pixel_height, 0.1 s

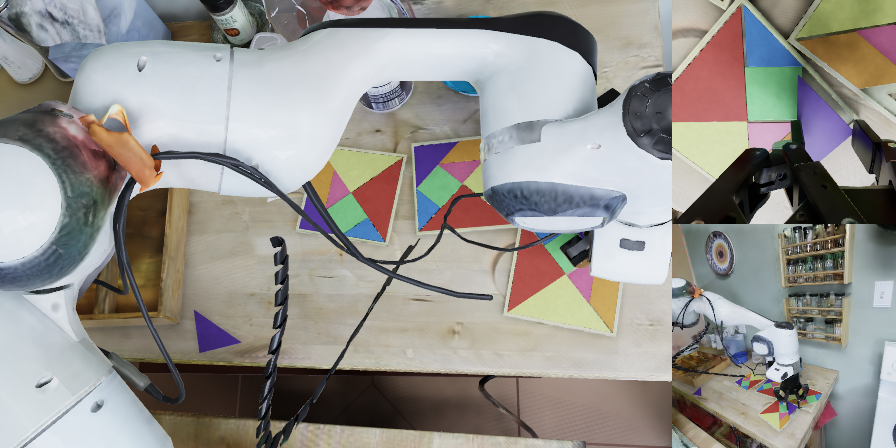R 137 821 219, 2 100 0, 85 -2 52, 41. Camera 856, -22 93 30, 97 23 0

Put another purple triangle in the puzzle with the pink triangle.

R612243027500501502490
